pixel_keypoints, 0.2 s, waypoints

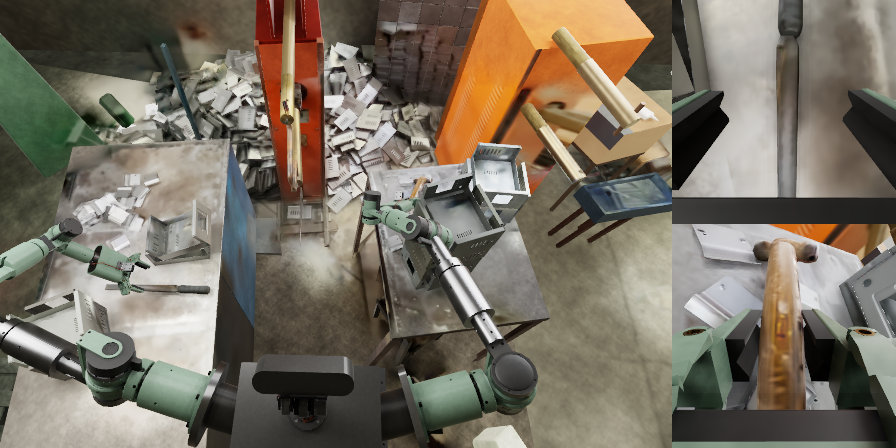R 300 -93 1577, 56 -24 79, 82 -1 -58, 28. L -677 196 1413, 46 44 77, -2 87 -49, 75. Camera 1385, 1 -49 -87

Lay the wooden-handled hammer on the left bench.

R559476497570467493575466503 L281565501307602501314566501
